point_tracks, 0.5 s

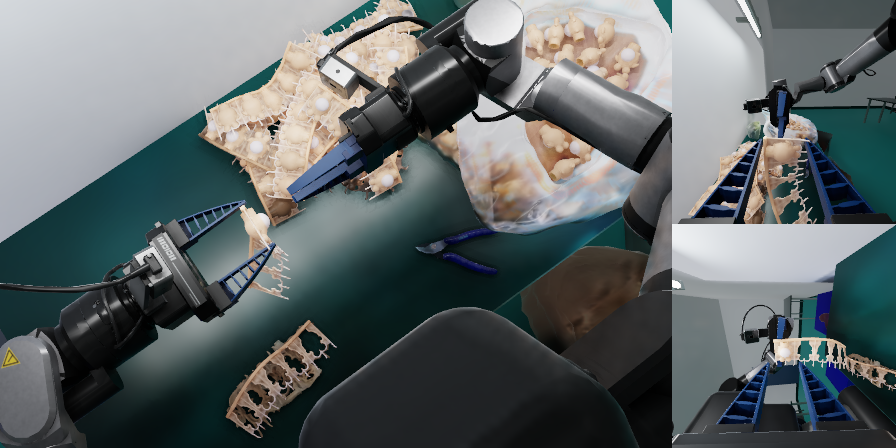R -40 -38 890, -82 57 -4, 6 16 98, 42. L -96 6 879, 81 -58 4, 58 79 -21, 56. Camera 1182, 0 -24 -97
0: (386.5, 131.7, 0.895)
1: (298.4, 185.1, 0.860)
2: (304.1, 196.1, 0.921)
10: (164.3, 291.1, 0.874)
11: (269.9, 256.3, 0.871)
12: (232.7, 203.0, 0.887)

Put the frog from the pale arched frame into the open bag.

0: (378.7, 138.2, 0.895)
1: (290.8, 192.3, 0.859)
2: (297.0, 203.2, 0.920)
10: (164.2, 287.9, 0.871)
11: (260.5, 239.5, 0.871)
12: (243.3, 214.3, 0.878)
